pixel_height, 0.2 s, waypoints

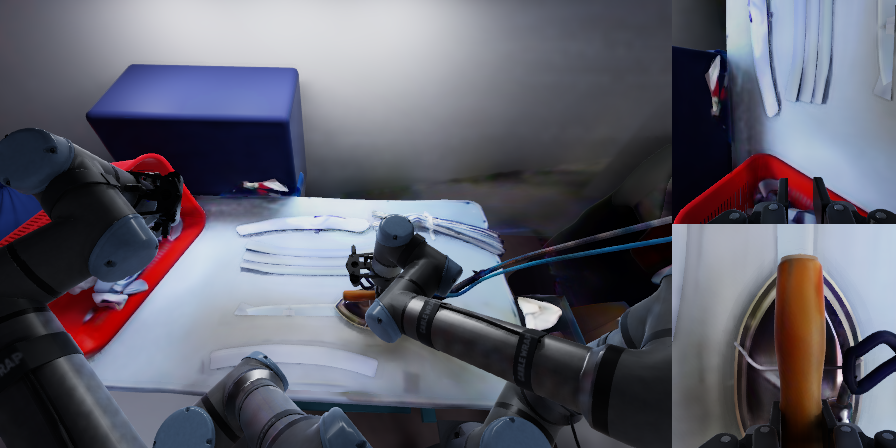R 130 848 416, 0 100 0, 0 0 100, 28. L -339 515 430, 1 88 47, -2 47 -88, 20. Camera 953, 1 78 62, 100 -1 0

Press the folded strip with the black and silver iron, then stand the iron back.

R379296101500500500472 L170216437500500500499
